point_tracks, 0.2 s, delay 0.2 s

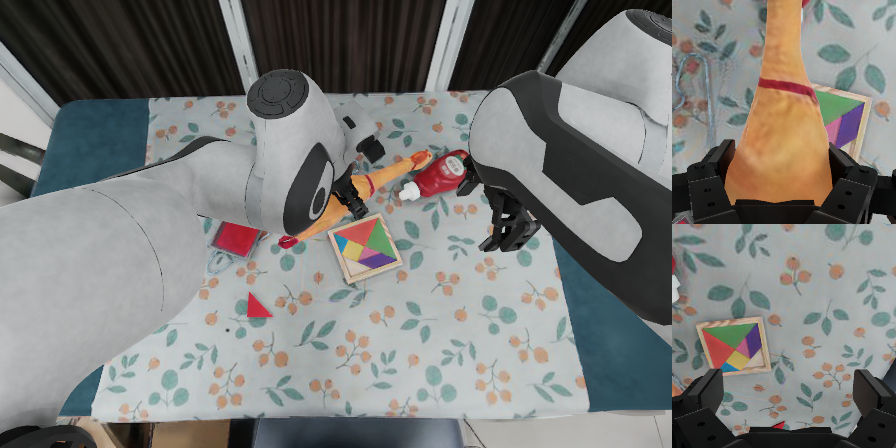R 203 -8 655, -22 48 85, 24 87 -43, 85. L 16 -55 780, 24 26 94, 55 76 -35, 57. Camera 860, -2 -41 -91
0: (521.8, 171.4, 0.553)
1: (461.7, 188.6, 0.677)
2: (488.2, 250.7, 0.632)
10: (327.5, 166.8, 0.668)
11: (357.5, 209.3, 0.767)
12: (332.9, 176.9, 0.794)

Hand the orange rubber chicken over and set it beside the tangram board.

0: (509.4, 143.5, 0.591)
1: (448.7, 166.5, 0.711)
2: (477.1, 222.8, 0.667)
10: (346.4, 175.1, 0.651)
11: (367.9, 211.4, 0.755)
12: (357.6, 193.6, 0.769)
